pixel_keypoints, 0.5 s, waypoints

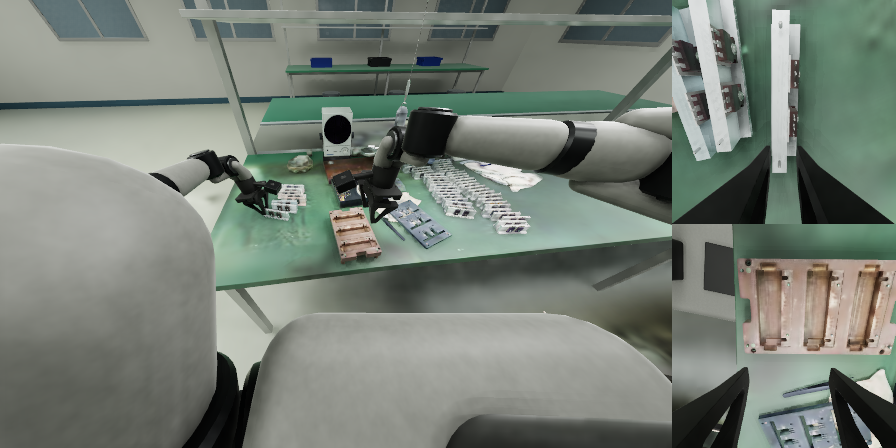R 90 -32 489, -14 70 70, -21 -71 67, 59. L -258 -48 675, 24 72 65, -21 70 -69, 19. Base. Camera 475, 0 -70 -72

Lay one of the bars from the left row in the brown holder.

R549419500540499494529466505 L411435499429480510431475491 B500500500
